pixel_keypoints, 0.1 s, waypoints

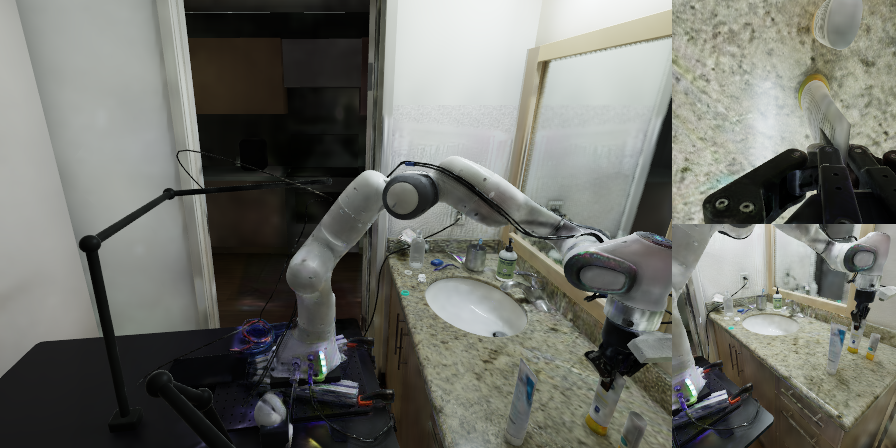R 598 353 762, 0 94 34, -100 2 -4, 3. Camera 704, 0 -95 -33

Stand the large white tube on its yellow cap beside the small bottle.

R783672502783739502754739500
